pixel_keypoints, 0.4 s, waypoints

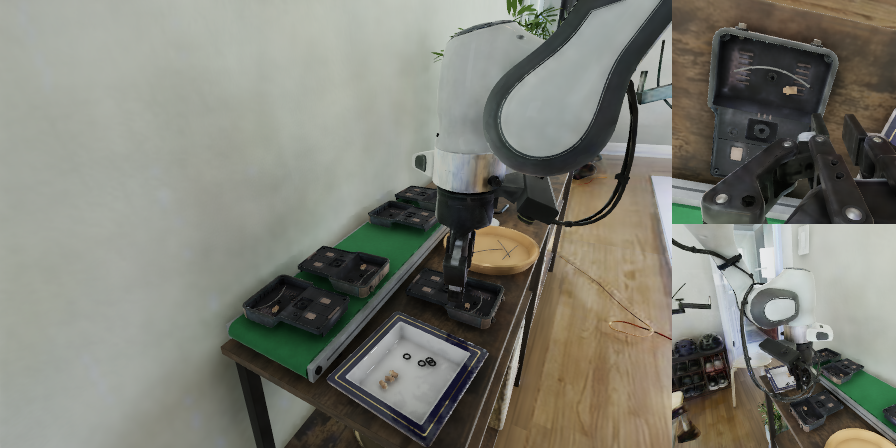R 180 99 545, 6 91 42, -41 40 -82, 20. Camera 390, -7 -91 -42

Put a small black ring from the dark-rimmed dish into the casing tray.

R567539381572642393562669390
